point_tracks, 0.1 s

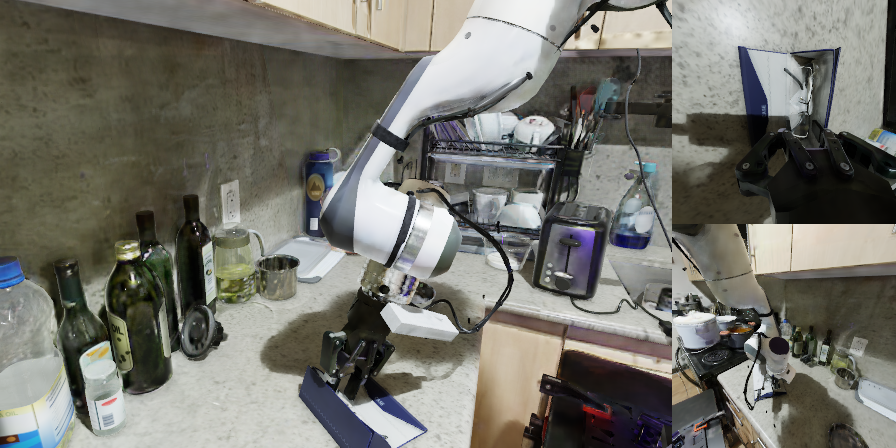R 8 262 656, -38 92 7, -74 -26 -62, 42. Camera 486, 2 -95 -32
0: (370.1, 321.3, 0.648)
1: (354.7, 390.7, 0.675)
2: (326.0, 390.4, 0.637)

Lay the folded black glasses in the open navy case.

0: (371.3, 317.7, 0.647)
1: (355.8, 387.3, 0.675)
2: (327.2, 386.7, 0.636)
